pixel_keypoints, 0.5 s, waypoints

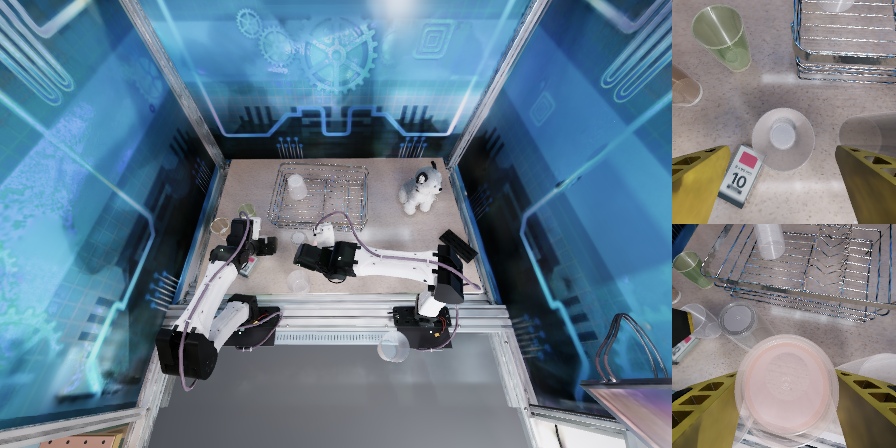R -44 83 836, -19 -19 96, 97 -16 16, 67. L -284 70 926, 1 -8 100, 100 -1 -1, 92. Camera 953, 0 -51 -86

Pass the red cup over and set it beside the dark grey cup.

R495556507483540513496537502 L412537501440528501407528501
